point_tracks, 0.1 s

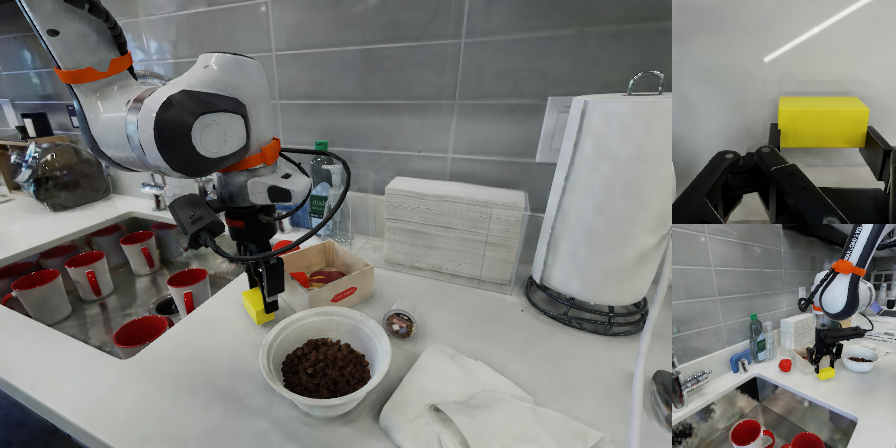R -117 117 534, 3 92 39, -54 -31 78, 60. Camera 353, -3 -92 -40
0: (253.9, 228.8, 0.487)
1: (273.2, 309.9, 0.503)
2: (254.5, 285.7, 0.566)

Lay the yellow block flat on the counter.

0: (256.4, 234.4, 0.494)
1: (277.6, 317.0, 0.504)
2: (255.4, 287.0, 0.580)
